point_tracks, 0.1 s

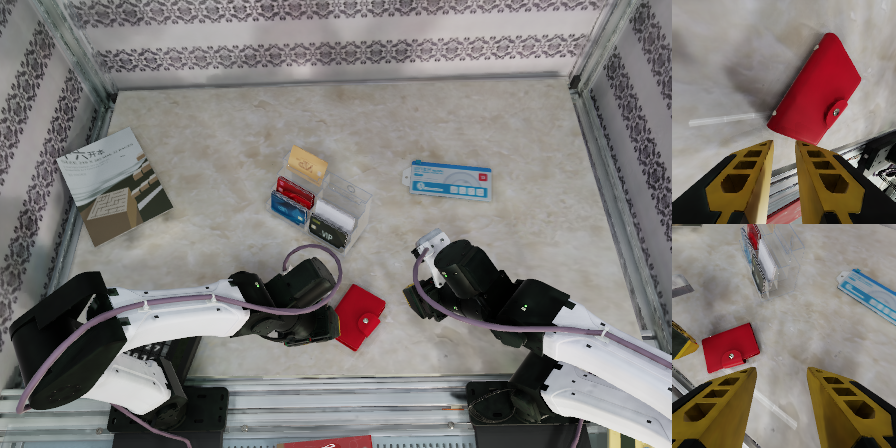R 153 98 882, -36 -10 93, 83 -50 27, 49. L -21 194 929, 43 37 82, 90 -25 -36, 19. Camera 942, -4 -49 -87
0: (467.9, 297.7, 0.771)
1: (409.9, 292.4, 0.873)
2: (441.5, 271.1, 0.892)
10: (290.8, 317.1, 0.831)
11: (334.3, 330.0, 0.922)
12: (314.9, 333.8, 0.936)

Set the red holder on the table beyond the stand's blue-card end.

0: (486.5, 287.7, 0.768)
1: (428.2, 283.9, 0.874)
2: (468.1, 264.1, 0.891)
10: (303.0, 305.6, 0.816)
11: (351.0, 321.1, 0.902)
12: (323.8, 322.2, 0.926)
